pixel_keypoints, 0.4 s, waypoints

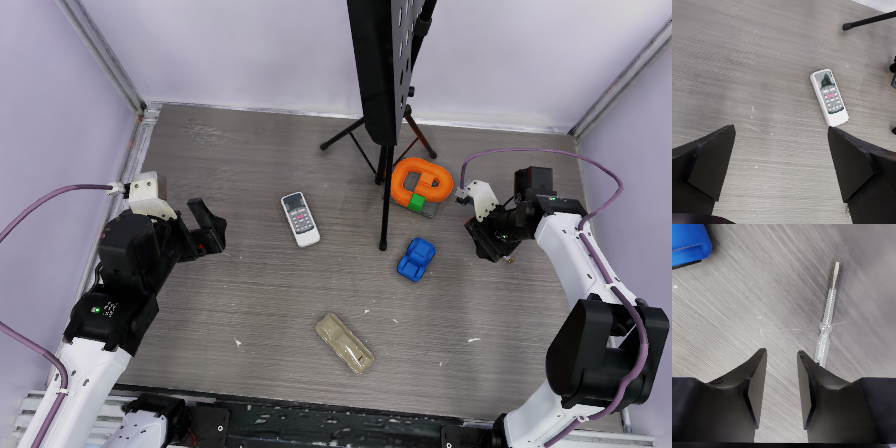R 322 51 893, -26 15 95, 72 -62 30, 29. L -248 0 734, 9 -61 79, 97 -13 -21, 87. Camera 892, 1 -40 -92

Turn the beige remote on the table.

R665554434613584435645537452 L335570500
